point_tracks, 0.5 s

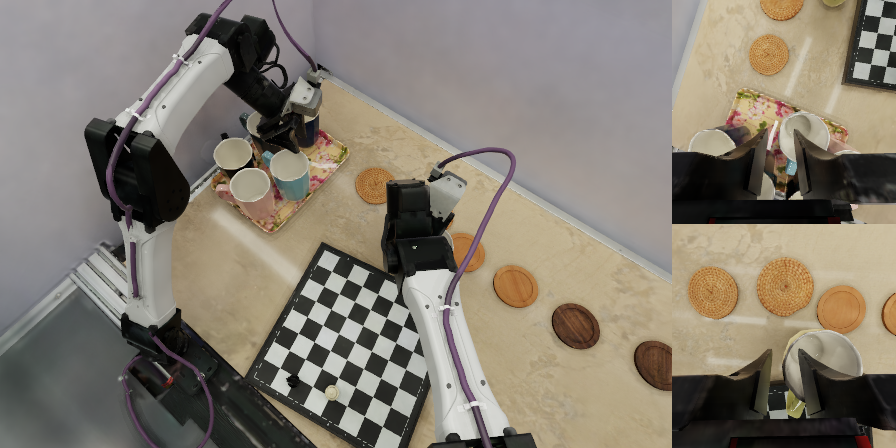R 157 18 722, 38 -23 90, 83 51 -22, 35. L -74 -170 739, 68 47 56, -30 88 -37, 34. Camera 762, -1 -42 -91
0: (402.2, 251.1, 0.615)
1: (403.2, 225.9, 0.728)
2: (427.6, 240.1, 0.716)
10: (251.5, 101.2, 0.671)
11: (294.8, 151.0, 0.729)
12: (303.8, 129.8, 0.749)

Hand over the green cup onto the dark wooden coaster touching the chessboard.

0: (404.4, 247.6, 0.602)
1: (413.1, 225.9, 0.711)
2: (422.1, 231.2, 0.706)
10: (251.6, 101.2, 0.671)
11: (294.9, 151.1, 0.728)
12: (304.0, 129.7, 0.749)
